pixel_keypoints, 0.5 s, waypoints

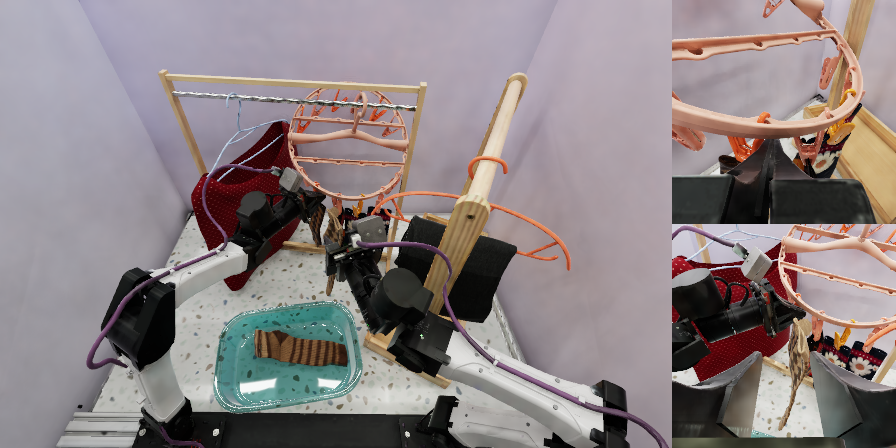R 6 24 577, -37 -78 50, 93 -29 23, 45. L -40 -77 790, 71 -61 35, 69 51 -51, 0. Camera 851, -1 -69 -72

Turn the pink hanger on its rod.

R529600500489524501517512499 L448473545485440538480435539
